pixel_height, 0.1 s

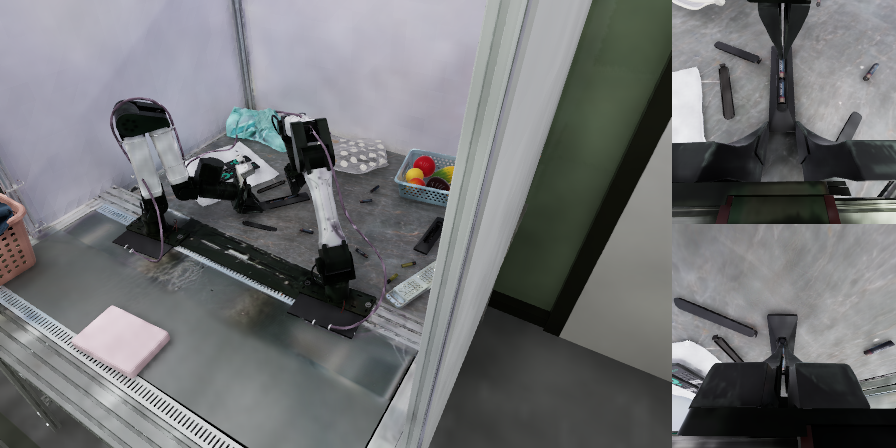R -135 864 1226, 16 98 9, 37 2 -93, 0. L -260 884 1177, 86 38 34, 37 0 -93, 44. Camera 902, 0 64 77, 100 0 0

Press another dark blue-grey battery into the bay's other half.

R297195022496500499500 L258204018500500500456
